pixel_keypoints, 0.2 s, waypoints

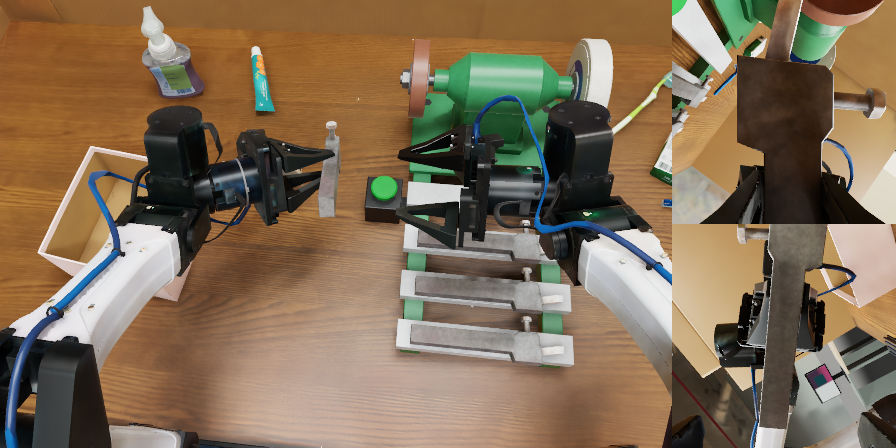R 81 -44 663, -97 -6 22, 8 80 59, 74. L -14 -73 720, 92 -23 31, -5 -87 -49, 25. Camera 846, -6 -42 -91

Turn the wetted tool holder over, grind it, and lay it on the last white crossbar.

R678452498569392501570490497 L414452488511409479511431466
